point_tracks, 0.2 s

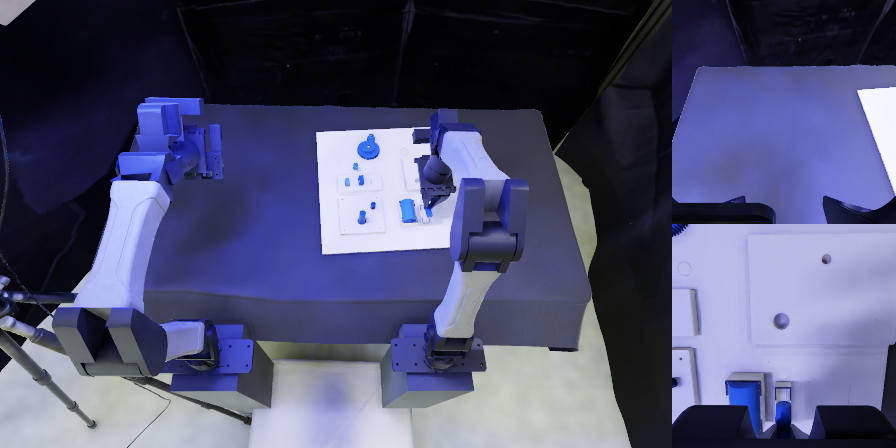R 226 -45 995, -3 31 95, 100 -4 4, 11. L -278 -118 844, 0 -34 94, 100 2 1, 73. Camera 917, 0 -47 -88
0: (442.1, 185.7, 0.881)
1: (422.2, 205.7, 0.994)
2: (434.8, 205.2, 0.995)
10: (181.1, 181.1, 0.731)
11: (224.3, 167.8, 0.844)
12: (179.2, 166.8, 0.843)

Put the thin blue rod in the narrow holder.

0: (439.3, 187.3, 0.889)
1: (423.2, 206.5, 1.003)
2: (431.3, 206.1, 1.003)
10: (181.1, 181.0, 0.731)
11: (224.4, 167.9, 0.844)
12: (179.2, 166.8, 0.843)
